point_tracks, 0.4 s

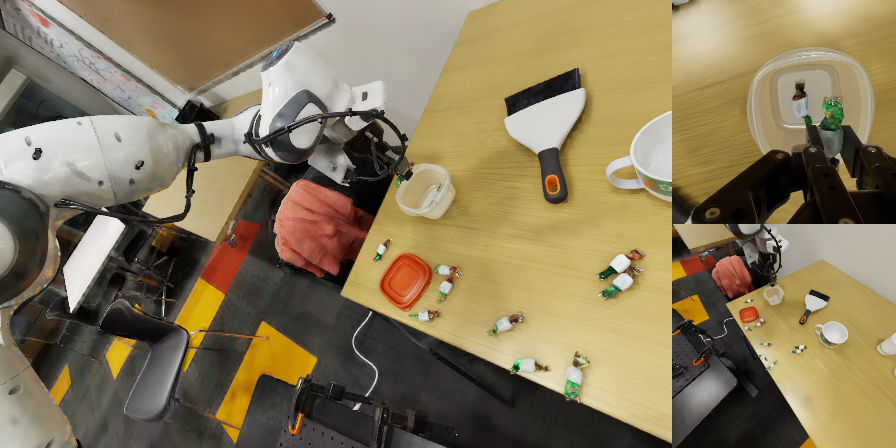R 139 -107 768, 67 44 60, -45 -41 80, 20. Camera 631, -67 -44 -59
0: (367.2, 139.4, 0.696)
1: (408.8, 175.4, 0.752)
2: (397.4, 169.8, 0.784)

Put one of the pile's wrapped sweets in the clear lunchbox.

0: (368.0, 139.8, 0.705)
1: (406.5, 174.2, 0.768)
2: (400.8, 171.5, 0.784)
